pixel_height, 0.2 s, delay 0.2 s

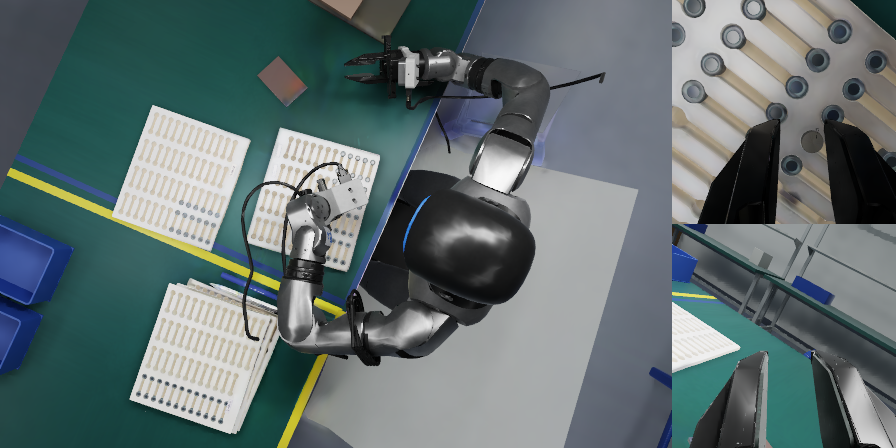R 28 940 297, -97 -19 -15, -4 -46 89, 17. L 2 1053 64, 32 94 12, 36 -1 -93, 18. Camera 1099, 0 100 3, 100 0 0

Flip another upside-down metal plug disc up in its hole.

R351070159500500500501 L333210042501503501501
